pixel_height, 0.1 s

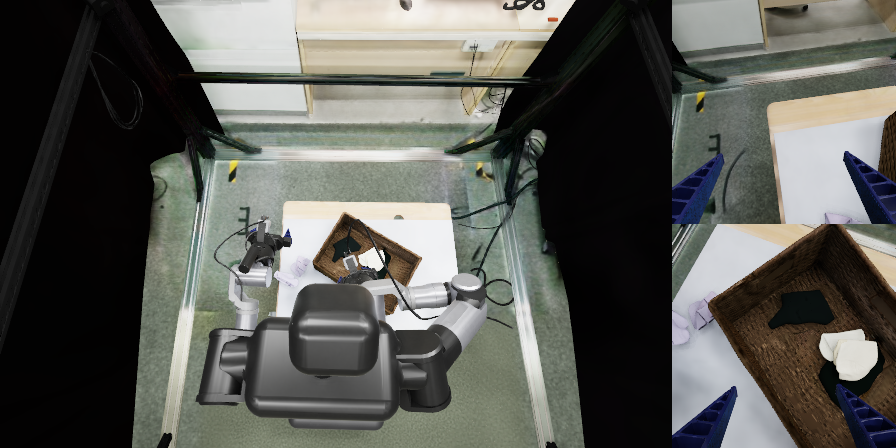R 45 1204 201, -21 84 50, 92 0 39, 84. L -254 1197 376, 12 60 79, 99 1 -15, 103. Camera 1432, -1 95 31, 100 1 0

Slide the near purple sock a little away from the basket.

R353273231500500500501
